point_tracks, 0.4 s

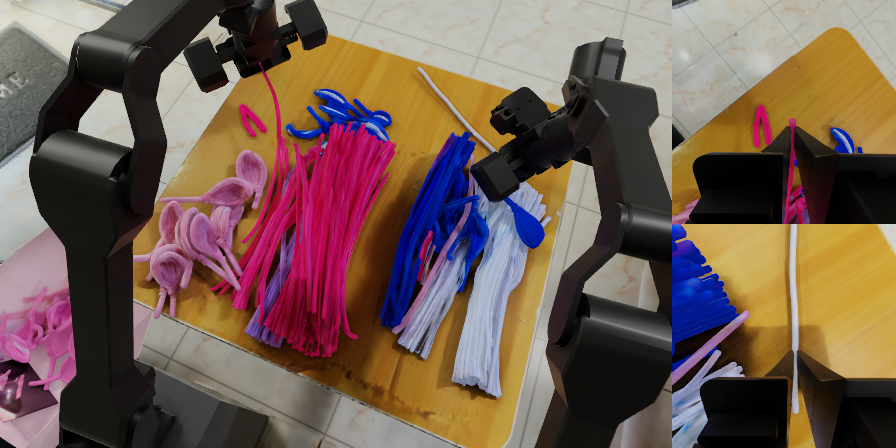R 272 -97 717, -13 8 99, 83 -54 15, 2. L -112 -234 681, -9 7 99, 90 -42 12, 1. Camera 626, 0 -42 -91
0: (555.5, 142.9, 0.598)
1: (504.0, 166.0, 0.715)
2: (514.9, 158.7, 0.718)
10: (254.3, 26.8, 0.562)
11: (267.4, 64.6, 0.682)
12: (254.5, 70.0, 0.680)

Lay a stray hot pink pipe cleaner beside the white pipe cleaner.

0: (567.9, 133.3, 0.559)
1: (508.5, 156.5, 0.676)
2: (526.5, 145.4, 0.680)
10: (254.3, 26.9, 0.562)
11: (267.1, 64.7, 0.682)
12: (254.8, 69.9, 0.680)
